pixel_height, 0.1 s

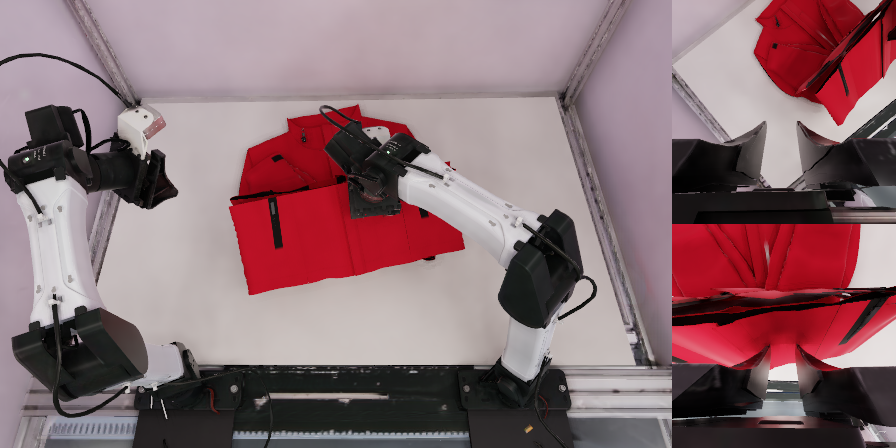R 50 777 471, 0 88 47, 100 -4 8, 33. L -324 683 476, 48 65 59, 78 -2 -62, 42. Camera 954, -2 87 49, 100 3 0

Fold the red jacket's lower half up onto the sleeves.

R367191180503495504467 L162181272500500500499
